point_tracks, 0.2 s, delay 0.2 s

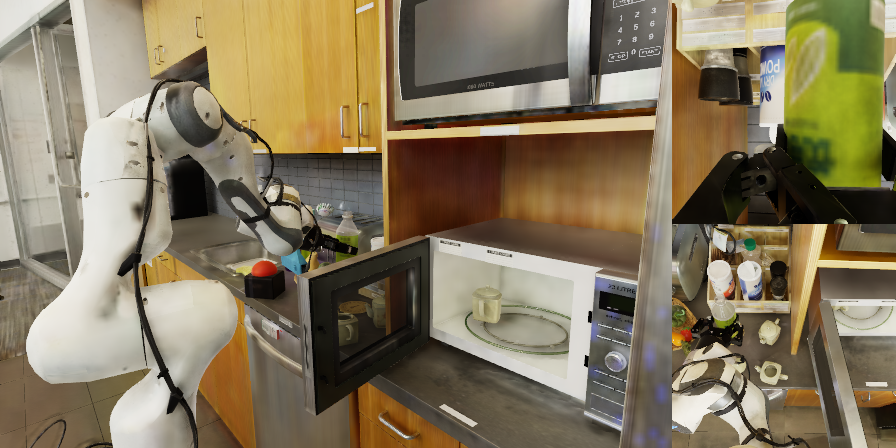R 39 70 1234, 83 25 49, -47 -17 87, 61. Camera 504, -4 -98 -19
0: (313.9, 238.5, 1.174)
1: (356.4, 251.2, 1.198)
2: (342.7, 245.2, 1.269)

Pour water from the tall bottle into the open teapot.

0: (322.1, 251.5, 1.216)
1: (359.7, 259.1, 1.261)
2: (352.3, 256.2, 1.297)
